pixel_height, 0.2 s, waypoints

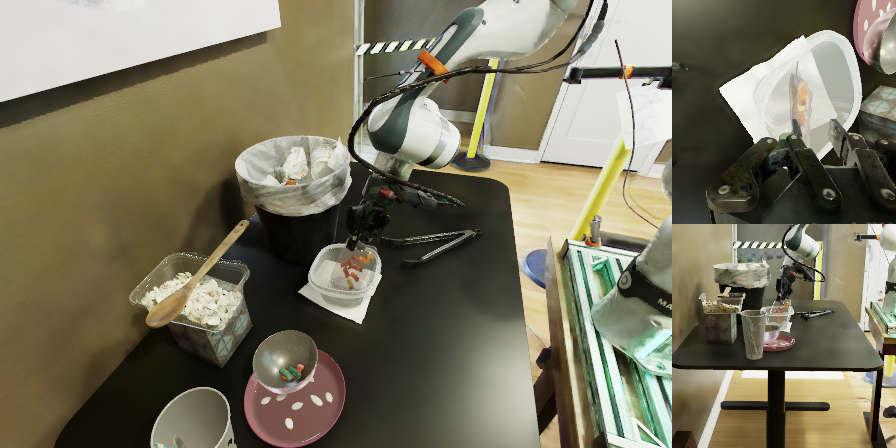R 29 518 602, -41 84 -35, -65 -54 -53, 35. Camera 642, -2 60 80, 100 4 0

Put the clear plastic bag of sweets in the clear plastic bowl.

R363233153501500499540
